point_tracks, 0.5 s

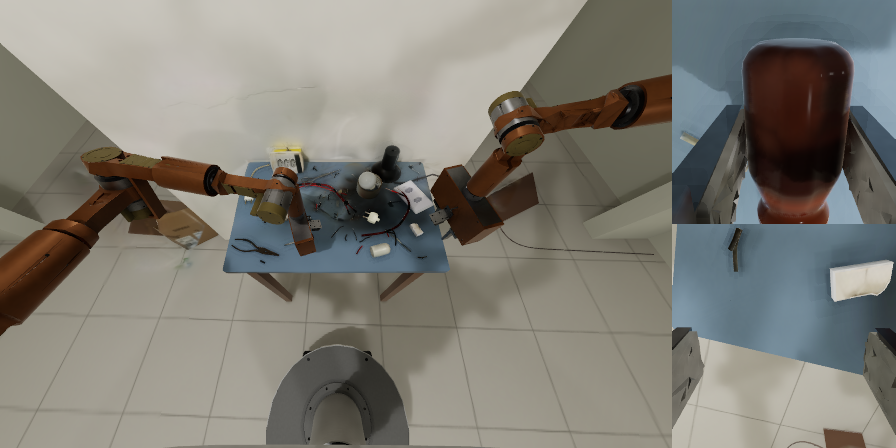R 279 8 567, 1 46 89, -26 -86 45, 49. L -95 45 654, 1 46 89, 30 84 -45, 25. Base. Head 0 62. Camera 640, 0 -47 -88
0: (464.7, 202.0, 0.461)
1: (447.3, 238.5, 0.552)
2: (434.9, 216.1, 0.583)
10: (298.7, 219.9, 0.548)
11: (306.8, 245.3, 0.645)
12: (303.3, 232.4, 0.664)
base: (0.000, 0.000, 0.000)
head: (0.000, 1.082)

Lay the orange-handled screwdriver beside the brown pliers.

0: (464.8, 202.0, 0.461)
1: (447.3, 238.5, 0.552)
2: (435.0, 216.1, 0.583)
10: (299.5, 223.6, 0.568)
11: (306.2, 244.2, 0.669)
12: (304.6, 238.6, 0.678)
